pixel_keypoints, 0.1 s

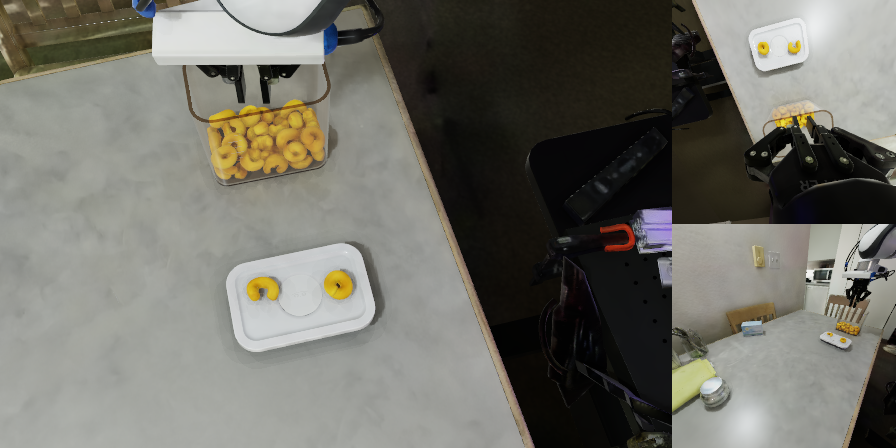R -86 -140 765, -1 49 87, -100 -1 0, 21. Camera 819, 0 -44 -90

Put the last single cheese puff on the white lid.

R395146524428278517393273521
